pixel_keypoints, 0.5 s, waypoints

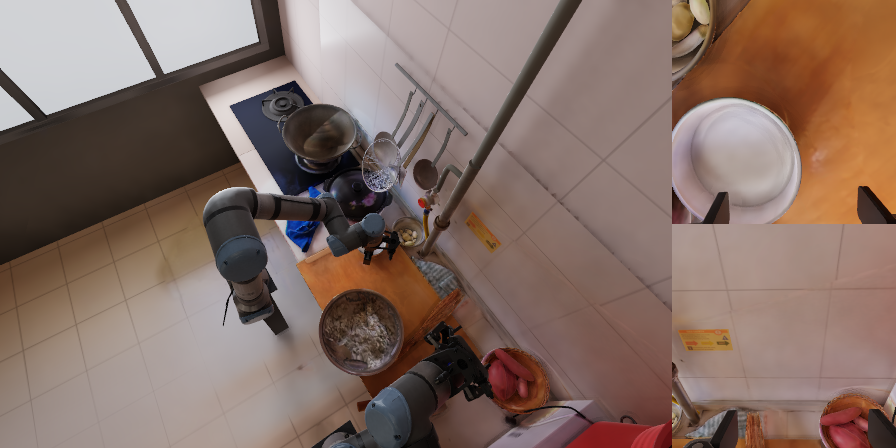R 297 265 752, 71 -13 69, 52 76 -39, 88. L 134 101 1389, 4 32 95, -22 93 -31, 87. Camera 1419, 0 -47 -88

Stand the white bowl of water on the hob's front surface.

L535528503531560503536522502
